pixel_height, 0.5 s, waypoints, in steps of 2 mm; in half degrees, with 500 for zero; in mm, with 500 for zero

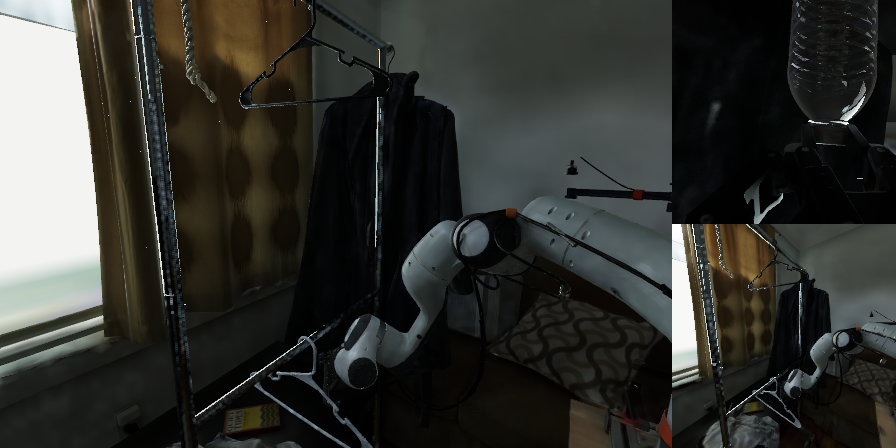R -8 623 984, -19 41 89, -98 1 -22, 28. Camera 838, 0 19 98, 100 1 0

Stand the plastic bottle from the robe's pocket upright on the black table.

R332353106499497501472
